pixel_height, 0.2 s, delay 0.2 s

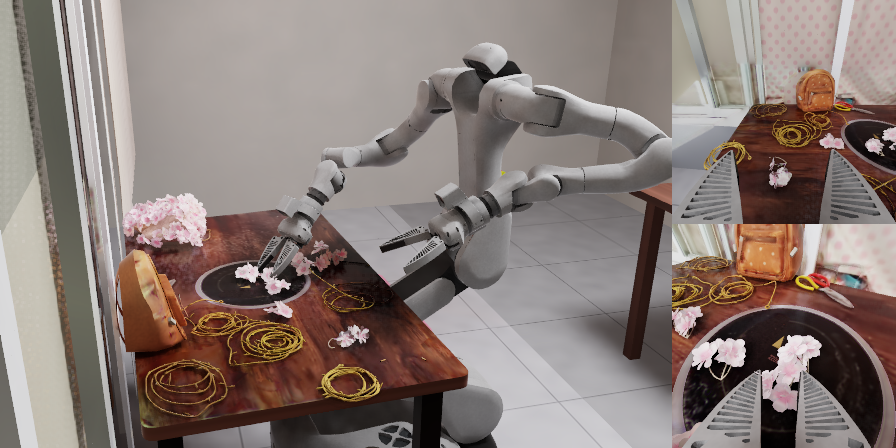R -191 799 1808, -52 66 -53, -72 0 70, 48. L 137 631 1500, -87 39 -32, -34 0 94, 119. Camera 821, 0 34 94, 100 0 0

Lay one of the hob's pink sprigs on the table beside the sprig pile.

R274261044500500500457 L396258190500500500499
